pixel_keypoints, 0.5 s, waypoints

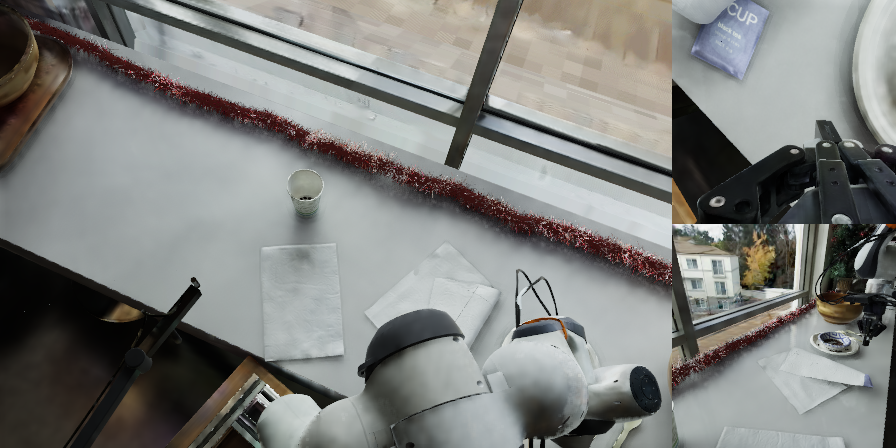R 372 379 1147, -28 39 88, 90 -23 38, 0. Camera 1270, 1 -45 -89

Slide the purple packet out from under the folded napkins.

R654735550627779526632766534
